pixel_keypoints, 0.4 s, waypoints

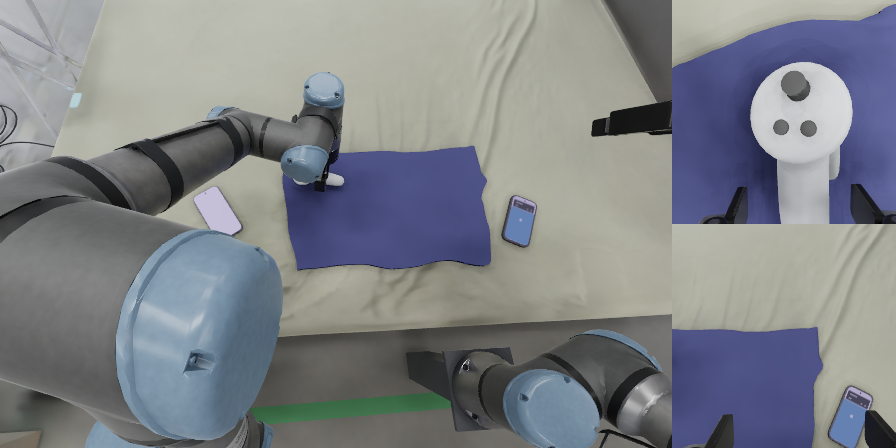R 386 -130 388, -9 -18 98, 99 -7 8, 87. L -35 -130 812, -4 36 93, 15 -92 36, 71. Camera 756, 4 -35 -94

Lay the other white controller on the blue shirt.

L452362371463383396451436384
